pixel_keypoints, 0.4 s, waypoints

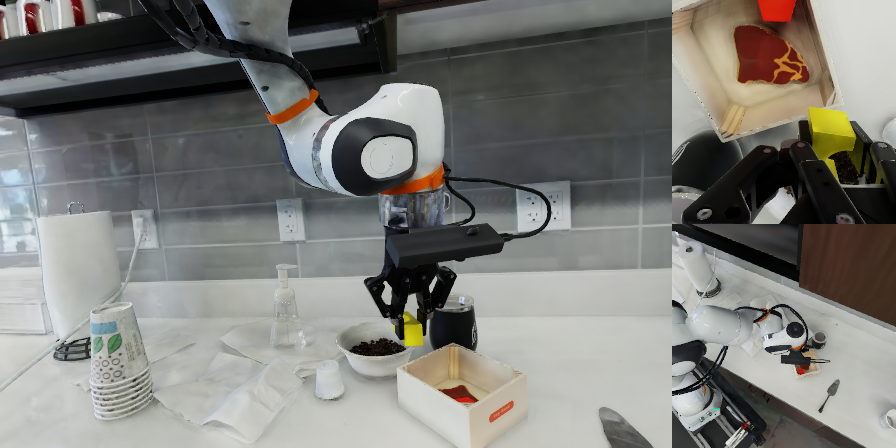R 113 158 536, 6 96 27, -97 12 -19, 28. Camera 346, -7 -99 -11

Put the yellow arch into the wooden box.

R628549464631661460617664474
